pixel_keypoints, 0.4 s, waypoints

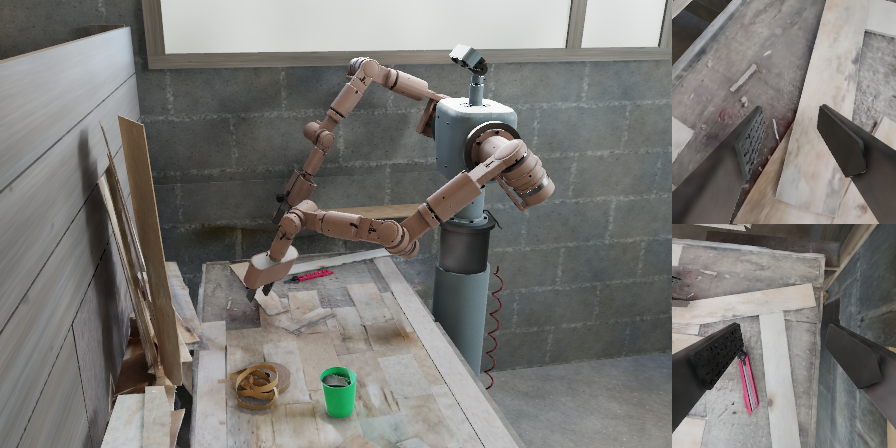R -190 2 2045, -49 86 16, -28 -33 90, 82. L -236 211 1832, -36 65 67, 74 -25 63, 50. Camera 870, 0 -94 -34

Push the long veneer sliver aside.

R461455500447509500441494500 L429576507414599502401611499
